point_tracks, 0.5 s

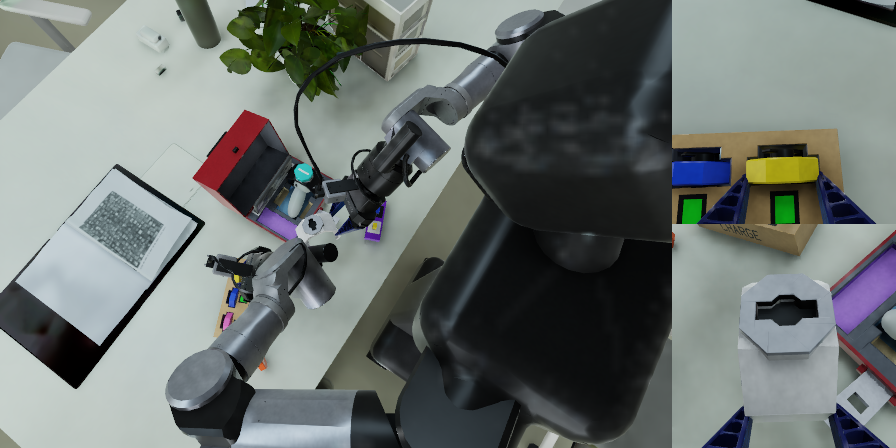R -4 1 833, -56 57 60, -35 -82 46, 48. L -227 121 864, -64 11 76, 17 -95 27, 43. Camera 918, 0 -27 -96
0: (365.7, 192.1, 0.762)
1: (339.3, 236.3, 0.818)
2: (329.3, 212.6, 0.849)
10: (266.2, 274.1, 0.773)
11: (245.1, 261.3, 0.873)
12: (238.9, 287.2, 0.856)

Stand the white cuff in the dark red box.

0: (365.7, 192.1, 0.762)
1: (335.9, 228.5, 0.828)
2: (332.4, 220.1, 0.839)
10: (267.0, 274.6, 0.774)
11: (246.6, 258.2, 0.877)
12: (238.8, 290.8, 0.856)
